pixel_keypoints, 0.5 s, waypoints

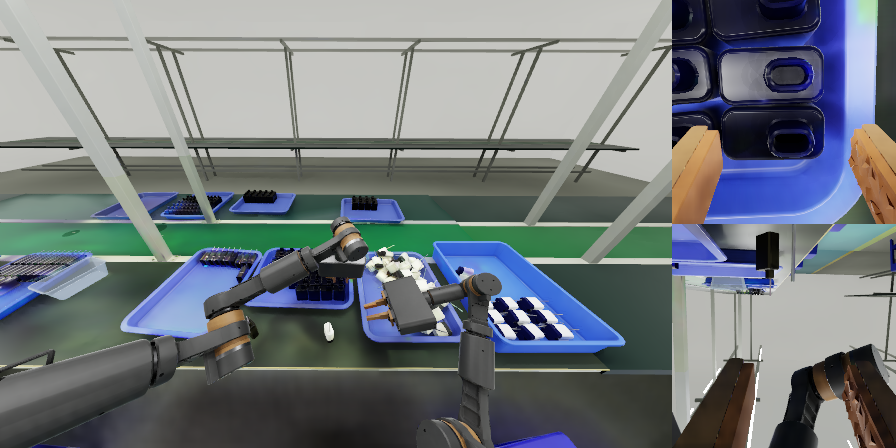R 94 243 521, -96 26 7, 8 53 -85, 26. L 16 194 654, 1 68 74, 100 3 -5, 36. Base. Camera 613, 0 -85 -53

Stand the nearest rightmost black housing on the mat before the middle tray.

R576616500532618506535644493 L506566519515592515497591516 B500500500
